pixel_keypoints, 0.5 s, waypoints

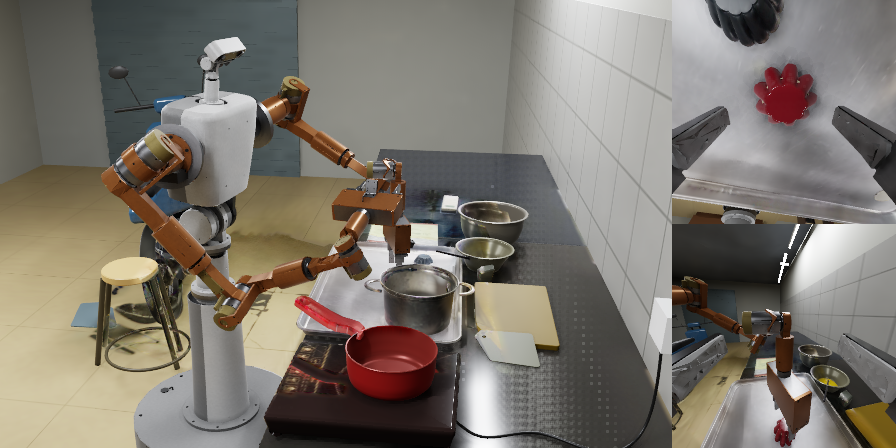R 114 -93 1748, 34 -48 81, 94 11 -33, 83. L 171 118 1983, 0 94 34, 15 34 -93, 80. Camera 848, 0 -94 -34

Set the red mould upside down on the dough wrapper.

R530479500524443501565449499 L554474498557541499550524495
